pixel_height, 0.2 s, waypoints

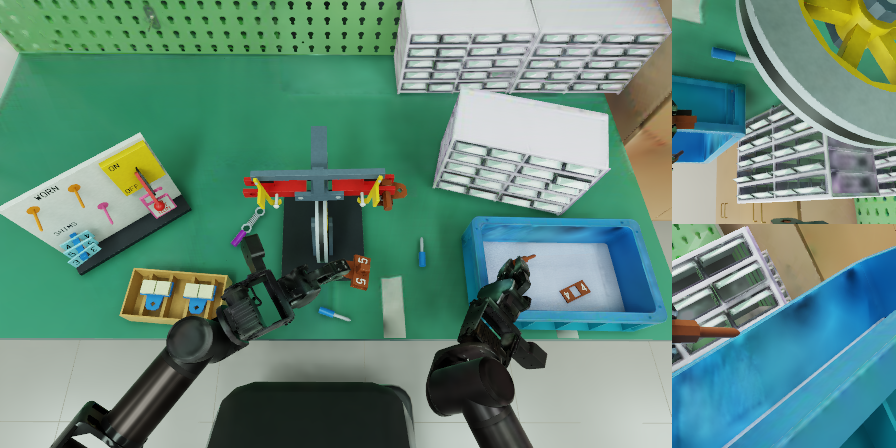R 374 838 302, 51 27 82, -51 86 4, 15. L 12 809 284, 81 31 49, 32 -95 7, 5. Camera 990, 0 90 43, 100 0 0

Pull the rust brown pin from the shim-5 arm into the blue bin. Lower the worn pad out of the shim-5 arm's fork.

R516265152500500500485 L342268181500500500495
